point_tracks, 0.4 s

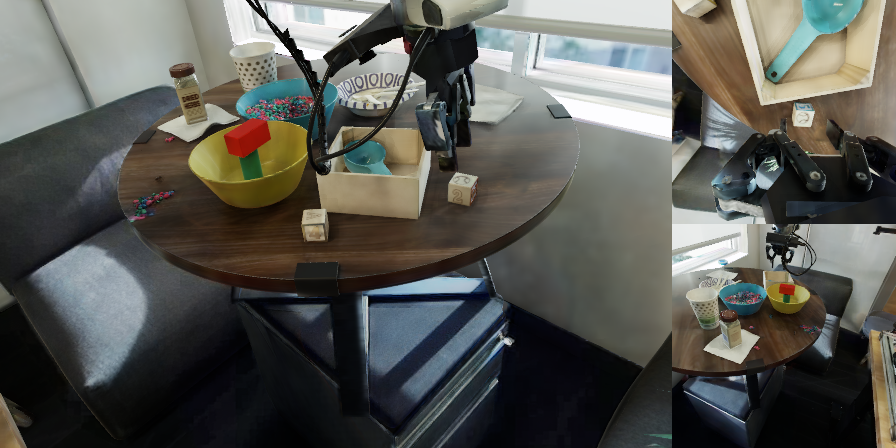R 150 -89 583, 26 79 56, 45 -61 65, 57. Camera 371, -11 -79 -61
0: (443.2, 58.0, 0.515)
1: (446.7, 169.0, 0.558)
2: (464.0, 137.4, 0.608)

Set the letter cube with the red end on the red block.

0: (454.0, 55.3, 0.518)
1: (454.5, 167.3, 0.555)
2: (475.0, 138.3, 0.605)
